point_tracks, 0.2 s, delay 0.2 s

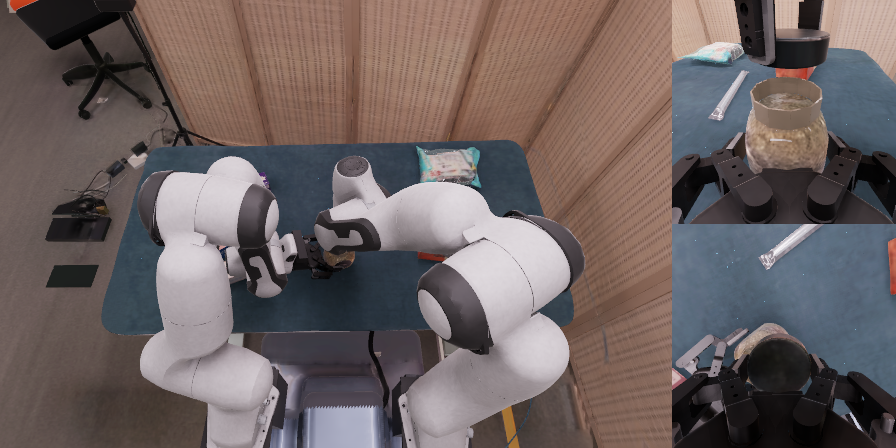R 38 42 1121, 1 51 86, 94 30 -19, 62. L 2 94 1197, 90 -3 44, 27 83 -49, 81. Camera 1124, -1 -50 -86
0: (350.3, 216.8, 1.017)
1: (336.0, 234.5, 1.128)
2: (362.9, 243.2, 1.113)
10: (299.9, 257.4, 1.144)
11: (341.2, 269.5, 1.172)
12: (332.4, 240.9, 1.221)

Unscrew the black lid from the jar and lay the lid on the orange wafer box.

0: (368.0, 216.1, 1.018)
1: (358.5, 235.9, 1.126)
2: (372.3, 240.3, 1.118)
10: (296.4, 257.7, 1.139)
11: (338.1, 270.5, 1.166)
12: (329.1, 240.5, 1.217)
